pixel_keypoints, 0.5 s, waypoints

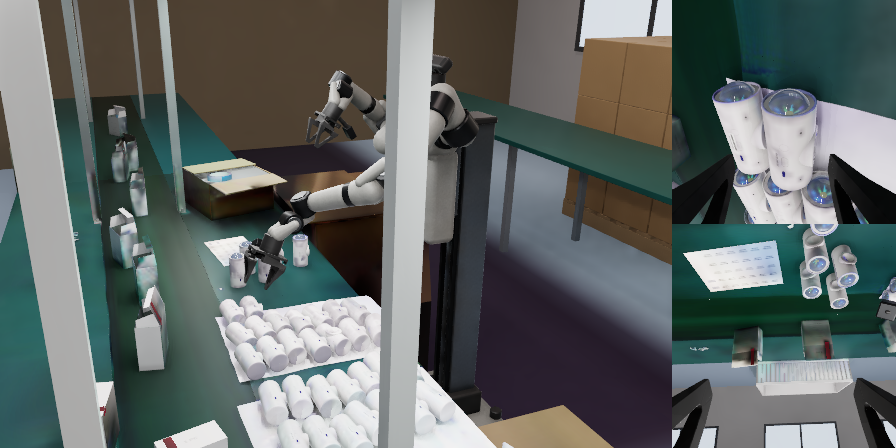R -72 -264 2087, -54 84 8, 33 30 -90, 89. L -218 160 1787, -37 93 4, 85 32 41, 60. Camera 853, 0 -94 -34

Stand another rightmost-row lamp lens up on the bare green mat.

L433556507426621505404609505
